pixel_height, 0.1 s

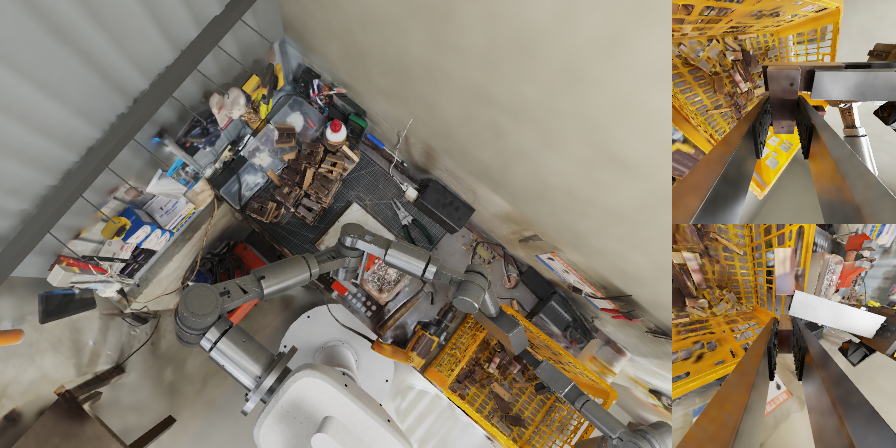R 508 1232 -166, -38 78 50, -64 -61 46, 11. L 469 1252 -153, 44 65 -62, 38 -76 -52, 21. Camera 1533, 0 99 15, 100 0 0

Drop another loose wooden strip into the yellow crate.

R526356298500500500489 L507351279499500501479
